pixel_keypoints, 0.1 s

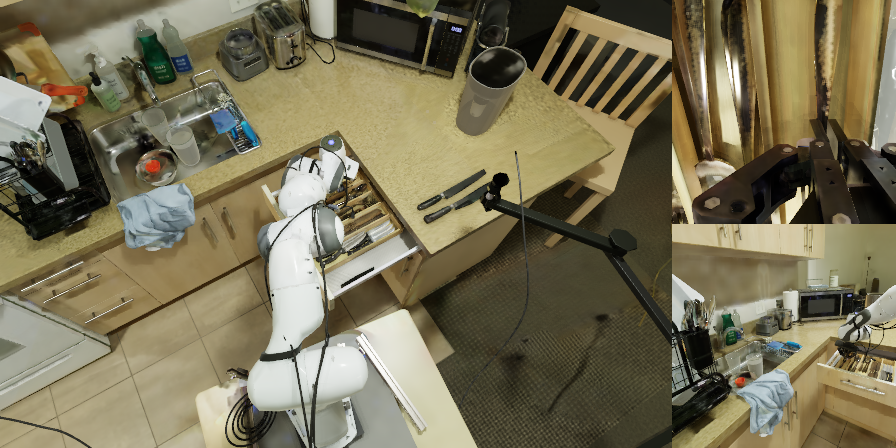R -5 -149 1680, 3 31 95, -45 -85 29, 7. Camera 1306, 0 -46 -89

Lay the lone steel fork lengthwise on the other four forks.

R497418481498440483497436481
